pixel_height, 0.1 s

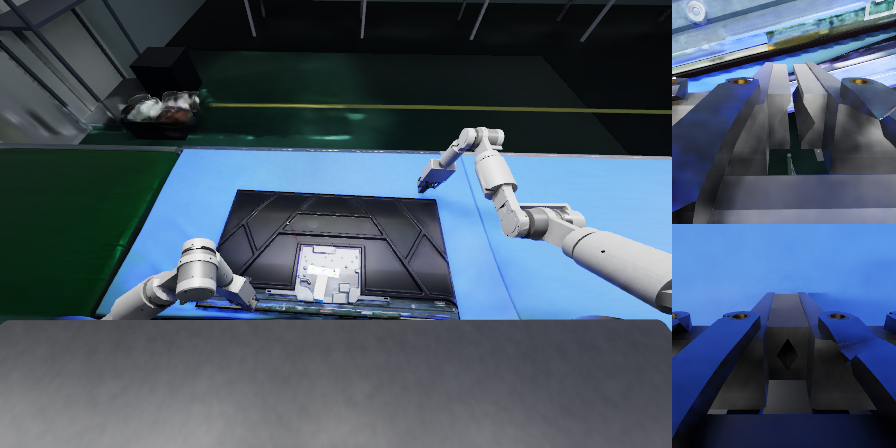R 380 791 649, -3 97 23, 100 5 -7, 0. L -274 753 145, -2 99 -12, 96 -1 -30, 4. Base. Camera 841, 0 86 51, 100 0 0

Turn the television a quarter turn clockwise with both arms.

R421191043 L242314076497477501496 B500500500
